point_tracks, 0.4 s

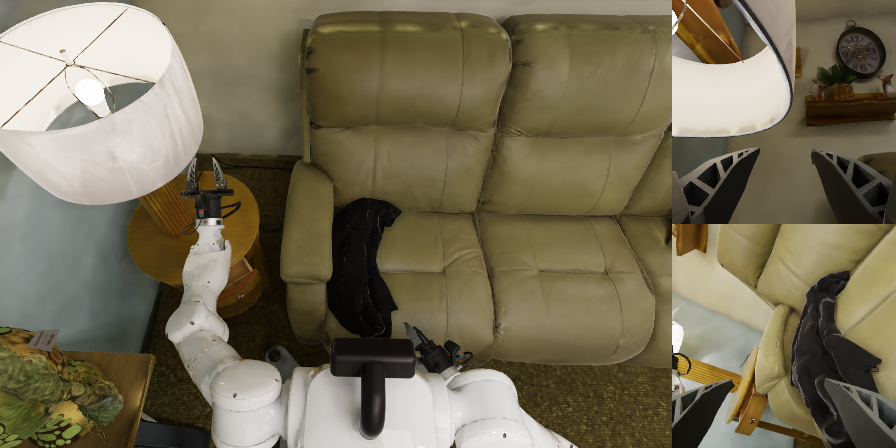R 229 327 1276, -48 -67 56, 46 35 81, 85. L -372 -174 1184, -6 -100 -4, 100 -6 2, 46. Camera 1336, -1 -51 -86
0: (434.6, 363.8, 1.208)
1: (405.0, 327.7, 1.233)
2: (415.9, 332.5, 1.319)
10: (208.7, 205.2, 1.189)
11: (217.1, 162.5, 1.185)
12: (193.9, 163.8, 1.183)

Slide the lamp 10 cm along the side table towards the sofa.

10: (207.3, 186.1, 1.167)
11: (215.1, 142.4, 1.162)
12: (191.5, 144.1, 1.159)
